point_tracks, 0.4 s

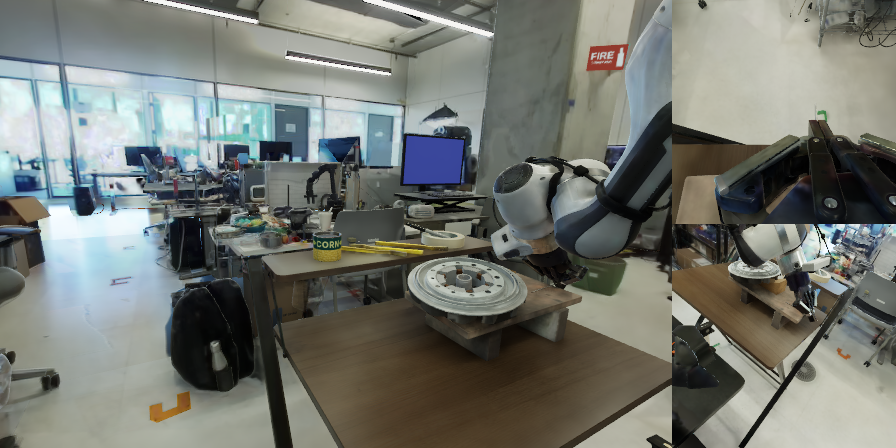R 518 136 754, 59 64 49, 47 22 -85, 3. Camera 358, 2 -98 -20
0: (546.3, 252.0, 0.695)
1: (555.4, 281.2, 0.764)
2: (566.2, 284.9, 0.744)

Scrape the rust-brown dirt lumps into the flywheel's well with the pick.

0: (546.7, 248.6, 0.693)
1: (556.2, 278.6, 0.761)
2: (565.6, 281.8, 0.744)
